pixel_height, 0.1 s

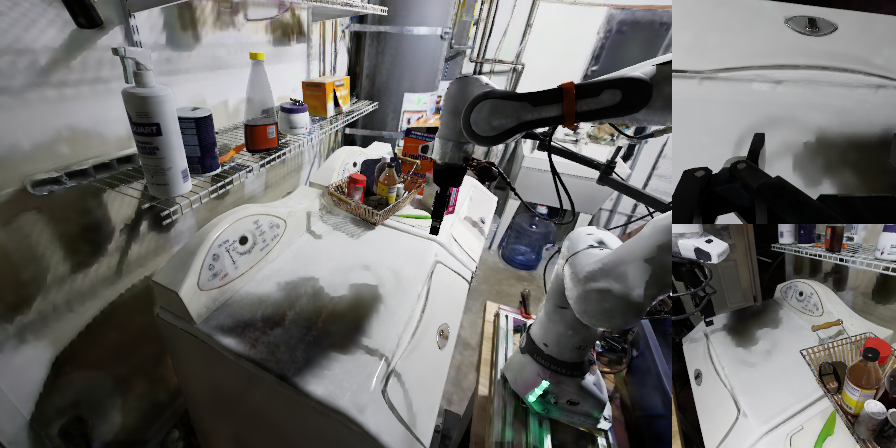R 266 417 679, -6 98 -19, -38 -20 -90, 84. Camera 619, 3 52 85, 100 -5 0

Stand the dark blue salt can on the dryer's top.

R418223217505498505500
